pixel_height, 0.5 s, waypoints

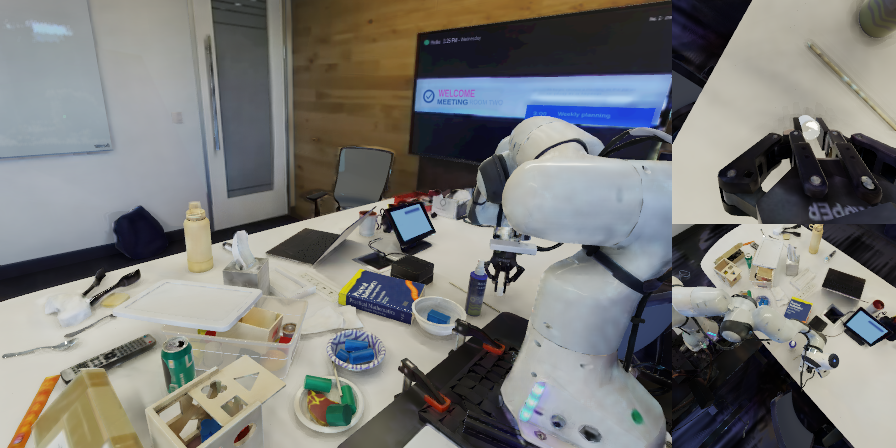R 582 613 1088, -5 97 -24, -95 3 32, 22. Camera 647, 1 34 94, 100 -3 0

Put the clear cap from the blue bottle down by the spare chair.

R498291025501501503478
